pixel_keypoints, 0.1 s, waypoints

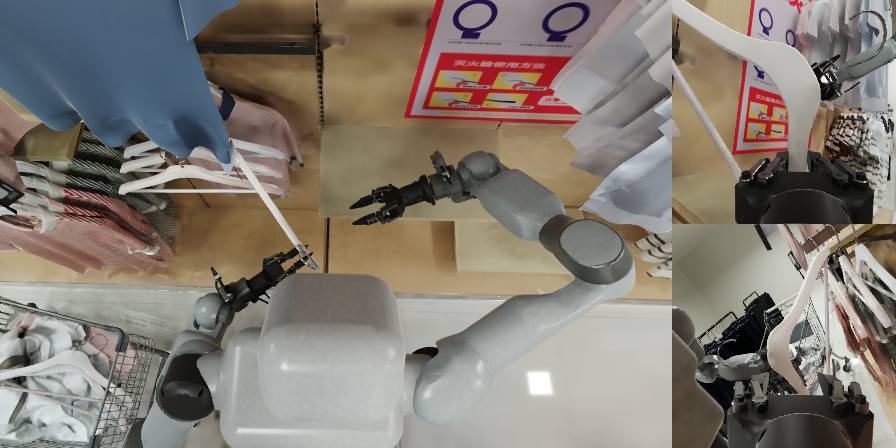R 46 -23 1094, -93 33 16, -8 -61 79, 64. L -75 71 1179, 82 -57 4, 54 75 -38, 24. Camera 1312, -1 -34 -94

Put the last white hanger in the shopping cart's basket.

R566461499521503496517470502 L422596456461553470455545463
